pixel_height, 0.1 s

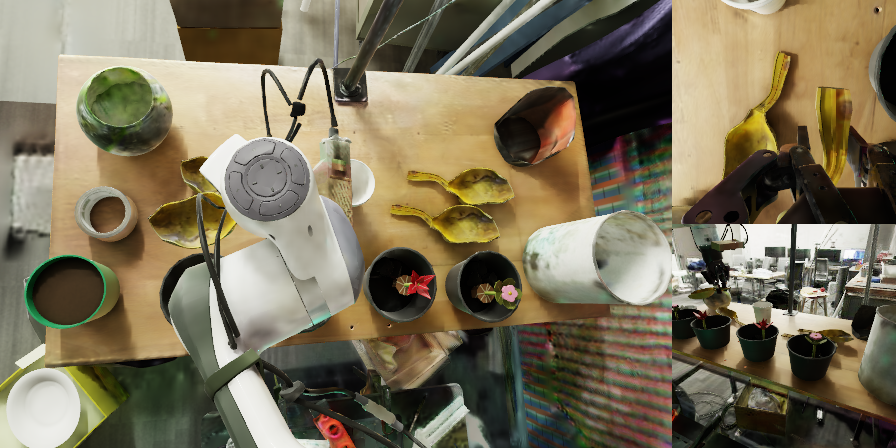R 37 661 123, 8 99 10, 6 9 -99, 28. Camera 842, 20 97 16, 98 -21 0

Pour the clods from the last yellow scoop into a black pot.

R262222129492507514472
